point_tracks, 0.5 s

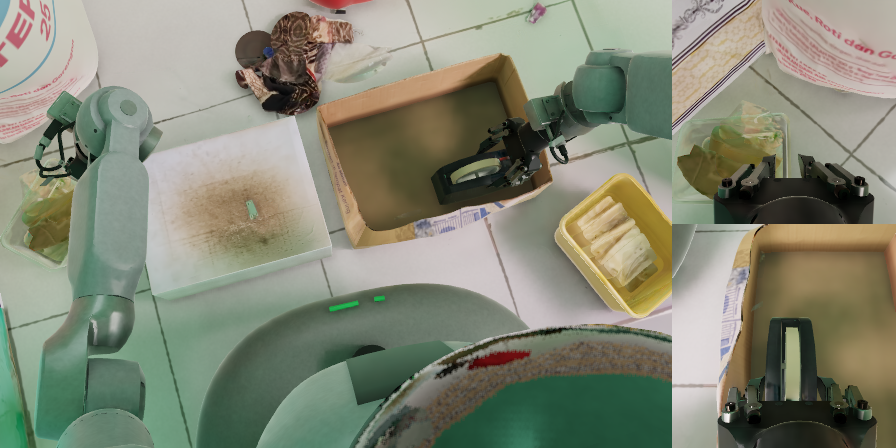R 254 -92 1211, -39 32 86, -31 -93 21, 56. L -433 -100 1196, -48 11 87, 44 -82 35, 25. Camera 1262, 0 -19 -98
0: (529.0, 140.3, 1.108)
1: (492.8, 190.7, 1.203)
2: (477.1, 149.7, 1.219)
10: (91.3, 149.9, 1.092)
11: (85.8, 154.0, 1.204)
12: (70.6, 175.0, 1.188)

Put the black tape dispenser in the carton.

0: (527.2, 143.8, 1.127)
1: (487.8, 182.3, 1.227)
2: (480.5, 163.2, 1.234)
10: (91.3, 149.9, 1.092)
11: (85.7, 154.2, 1.204)
12: (70.9, 174.8, 1.189)
